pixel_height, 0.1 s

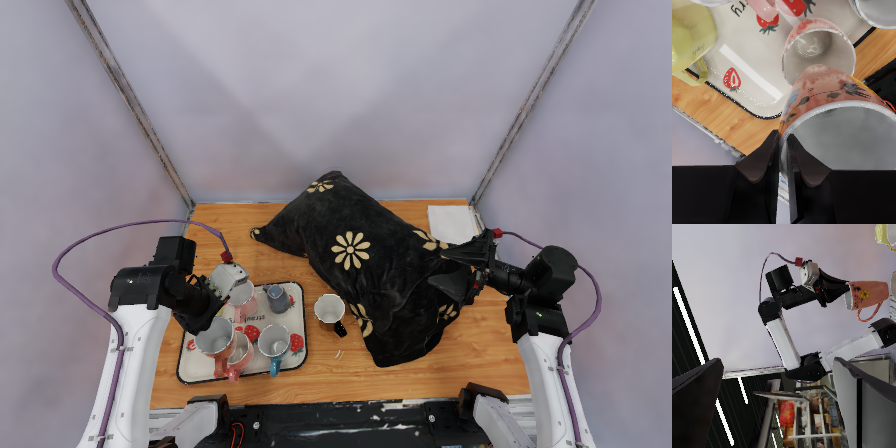R 216 521 303, -90 0 43, -8 98 -18, 80. L -285 661 235, 14 97 22, 74 5 -67, 6. Camera 891, 1 79 62, 100 -1 0

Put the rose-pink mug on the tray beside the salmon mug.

R440266370500500500501 L193322233508517495494
